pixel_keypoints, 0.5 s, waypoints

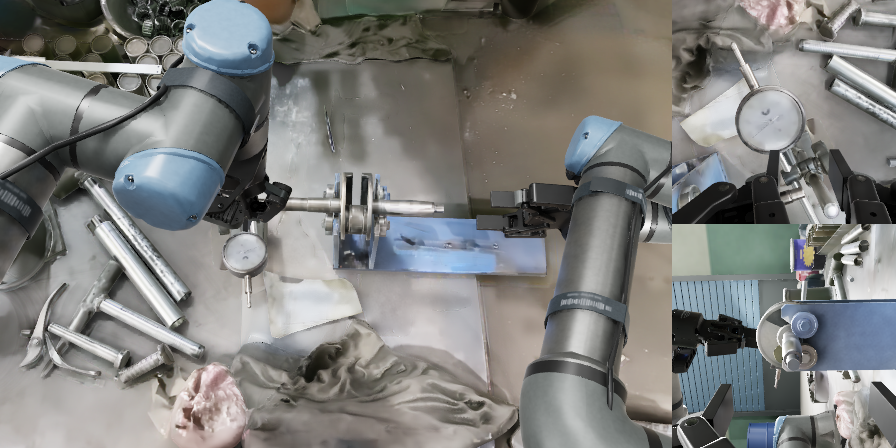R 199 -17 908, -100 -3 1, 0 32 95, 88. L -128 -11 829, -13 48 87, -95 -32 4, 35. Camera 1048, 1 -31 -95

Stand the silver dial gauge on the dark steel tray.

R733485500653460500637500500 L408342536375418524407463511
